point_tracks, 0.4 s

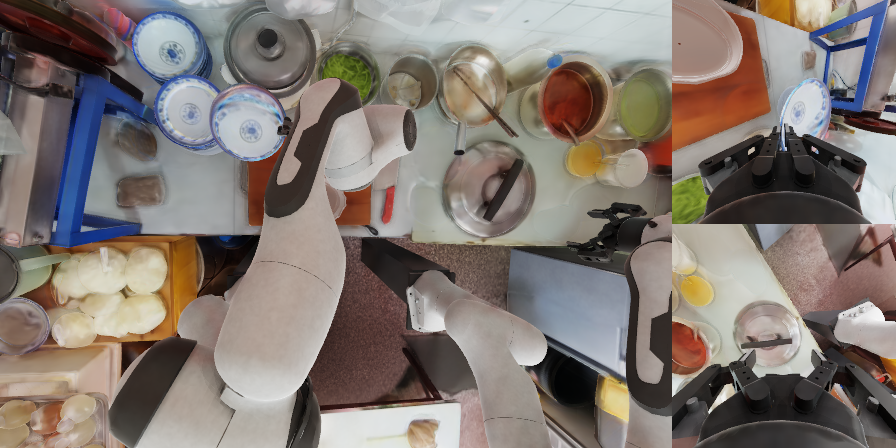R 596 14 716, -14 -9 99, -59 81 -1, 85. L -121 -221 704, -75 -19 63, -63 -5 -77, 4. Camera 969, 14 9 -99
0: (638.5, 235.8, 0.597)
1: (593.8, 212.1, 0.716)
2: (569.0, 247.1, 0.715)
10: (321.6, 131.1, 0.628)
11: (281.4, 130.0, 0.694)
12: (289.3, 132.9, 0.713)

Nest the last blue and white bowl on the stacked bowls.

0: (638.5, 235.8, 0.597)
1: (593.8, 212.2, 0.716)
2: (569.0, 247.2, 0.715)
10: (283.8, 122.2, 0.611)
11: (247.5, 122.2, 0.679)
12: (254.9, 125.1, 0.695)
